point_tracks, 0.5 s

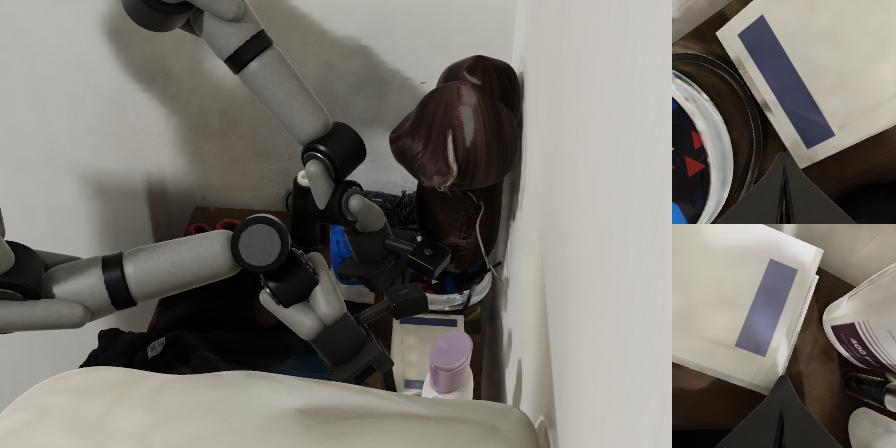R 63 206 1218, 56 71 42, 25 34 -91, 0. L 82 109 1382, 34 82 47, -59 57 -57, 0. Camera 934, 0 -81 -59
0: (331.7, 330.3, 1.168)
1: (386.4, 393.5, 1.227)
2: (391.4, 401.8, 1.209)
10: (368.0, 232.7, 1.326)
11: (392.7, 309.7, 1.376)
12: (401.0, 300.6, 1.387)

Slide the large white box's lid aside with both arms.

0: (328.1, 327.6, 1.159)
1: (367.6, 388.7, 1.234)
2: (378.1, 394.9, 1.219)
10: (362.4, 230.8, 1.318)
11: (377.3, 310.7, 1.369)
12: (385.9, 302.5, 1.381)
